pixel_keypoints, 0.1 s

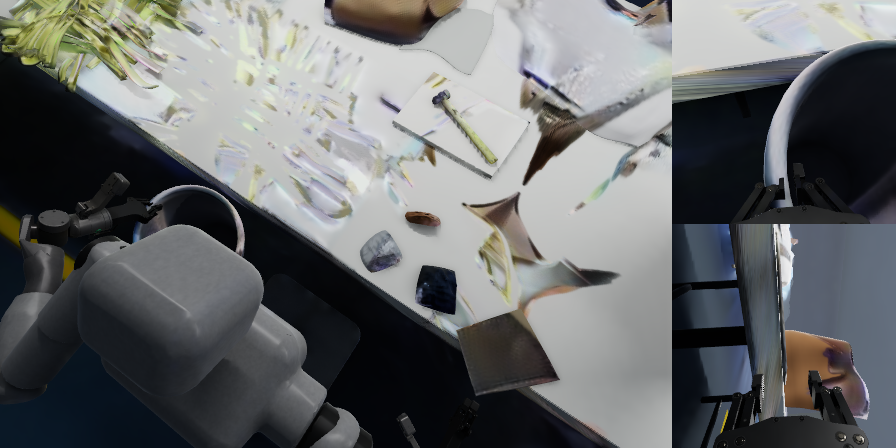R 343 462 913, 57 -79 25, 0 -30 -95, 43. L -513 -53 1032, 56 -27 79, 71 64 -29, 8. Camera 1014, 0 -30 -95

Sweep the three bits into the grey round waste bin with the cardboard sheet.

R610835500629766496637772504 L281489501326477502323471500
